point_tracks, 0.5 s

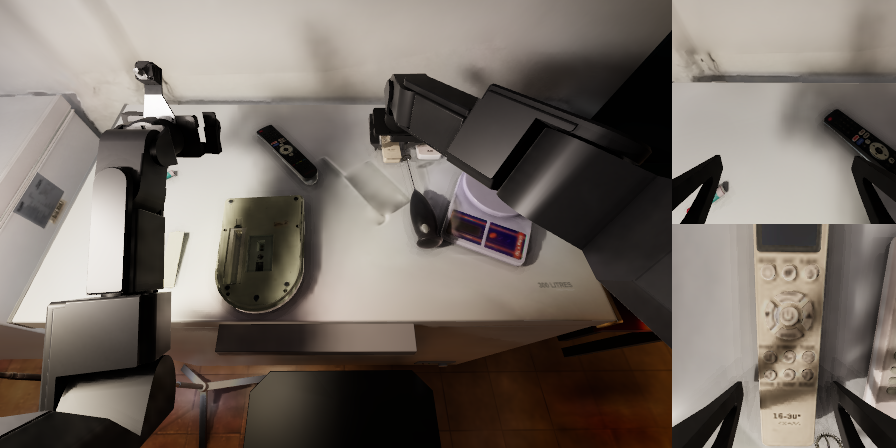R 129 -185 701, 0 32 95, 100 -2 1, 67. L -271 -181 552, -1 -49 87, 100 0 1, 99. Base. Camera 530, 0 -51 -86
0: (401.7, 110.2, 0.587)
1: (372.3, 145.5, 0.700)
2: (409.3, 144.7, 0.701)
10: (155.9, 142.3, 0.447)
11: (221.9, 126.1, 0.552)
12: (157.1, 125.7, 0.551)
base: (0.000, 0.000, 0.000)

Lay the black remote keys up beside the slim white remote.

0: (400.0, 105.6, 0.571)
1: (369.5, 143.1, 0.683)
2: (408.0, 142.7, 0.684)
10: (156.0, 142.3, 0.447)
11: (222.0, 126.2, 0.552)
12: (157.2, 125.7, 0.551)
